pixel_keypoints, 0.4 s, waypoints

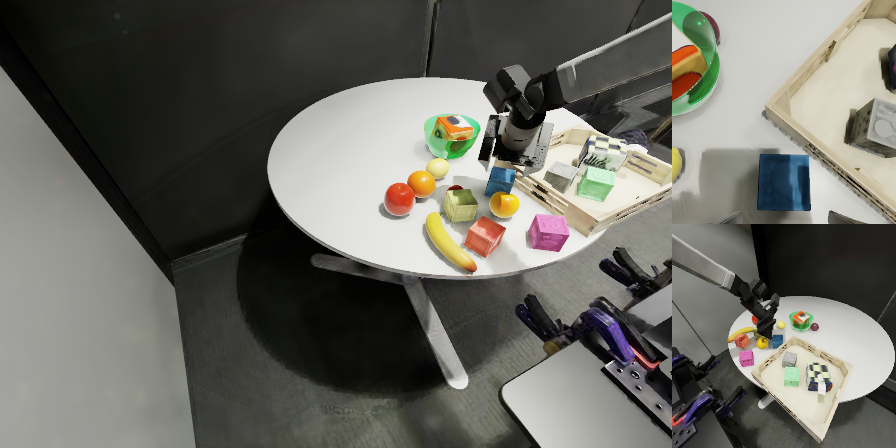R 388 -122 741, 34 14 93, 90 24 -37, 74. Camera 559, -8 -70 -71

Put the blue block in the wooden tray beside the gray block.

R678392539647409532690421537
